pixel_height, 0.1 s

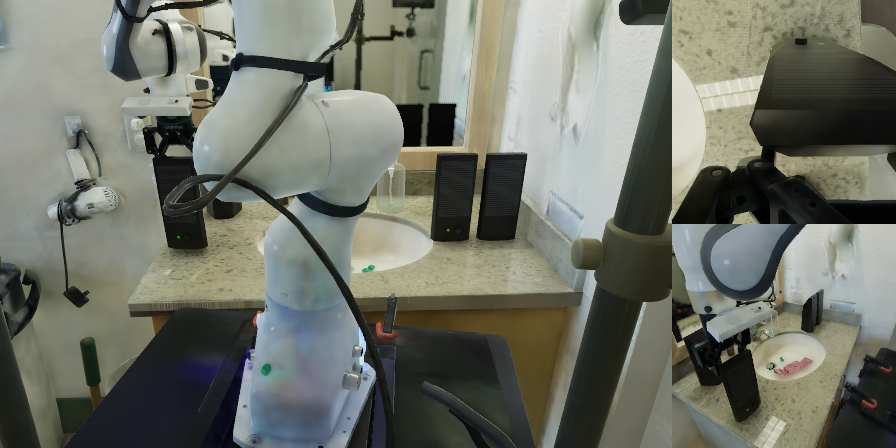R -342 347 1080, 2 100 2, -99 2 12, 76. Camera 526, 0 40 91, 100 0 0

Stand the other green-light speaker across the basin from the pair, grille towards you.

R179165187500486503460
